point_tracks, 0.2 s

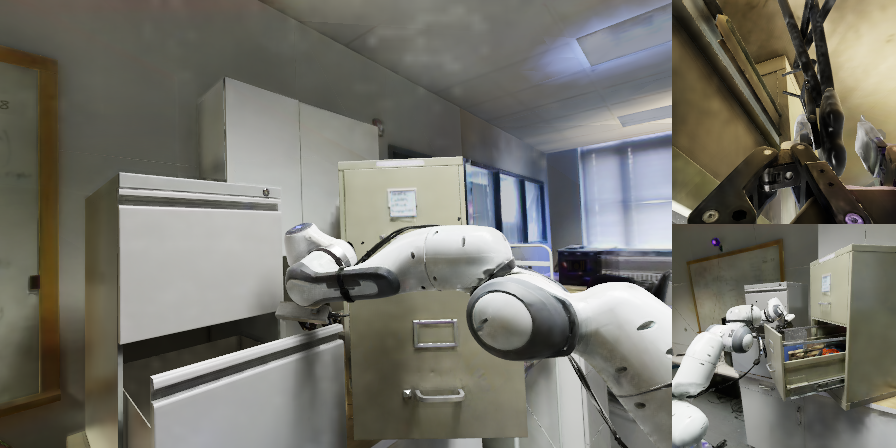R -33 326 905, 16 90 41, -93 0 37, 32. Camera 542, -4 -100 4
0: (316.0, 306.9, 0.856)
1: (332.7, 342.4, 0.896)
2: (315.7, 339.9, 0.915)

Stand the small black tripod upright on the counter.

0: (314.7, 312.6, 0.867)
1: (326.3, 348.6, 0.905)
2: (319.6, 347.8, 0.913)
